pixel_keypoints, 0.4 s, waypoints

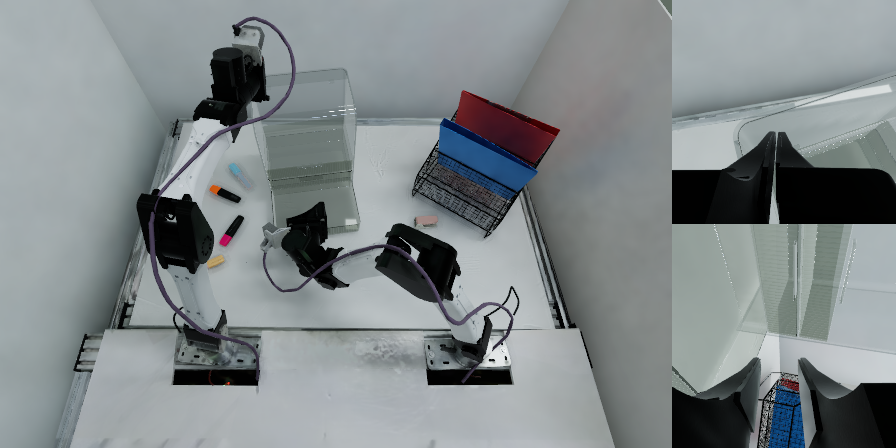R -46 -37 989, -13 -73 67, 0 -67 -74, 29. L -181 -355 907, 18 -71 68, 98 17 -9, 0. Camera 965, 0 -48 -88

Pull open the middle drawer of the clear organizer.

R484503539480465534479448541 L412324509432293513424291513
